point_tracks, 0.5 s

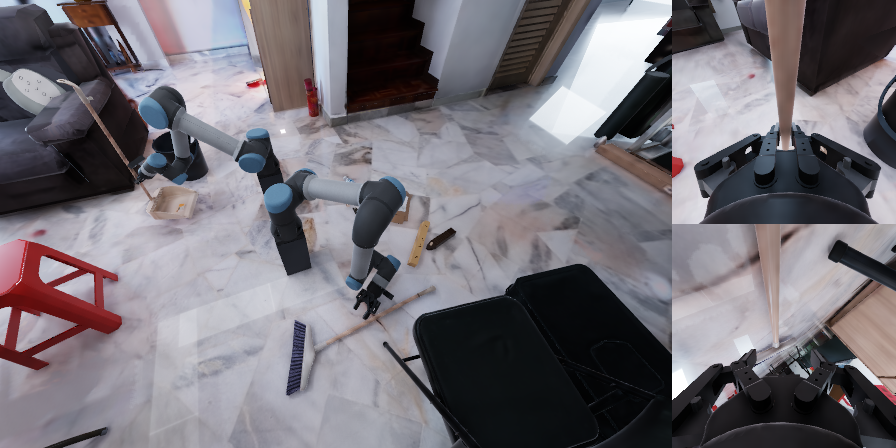R 110 412 1122, -57 82 -9, 39 17 -91, 85. L -1150 -253 1420, -78 28 56, 22 -72 66, 16. Camera 1227, -2 -62 -78
0: (374.0, 291.0, 1.133)
1: (354.5, 307.5, 1.170)
2: (365.3, 318.8, 1.075)
10: (146.8, 172.7, 1.353)
11: (142.1, 179.0, 1.432)
12: (137.4, 182.7, 1.408)

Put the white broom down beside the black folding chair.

10: (148.7, 176.4, 1.363)
11: (143.2, 183.1, 1.437)
12: (140.6, 185.2, 1.424)
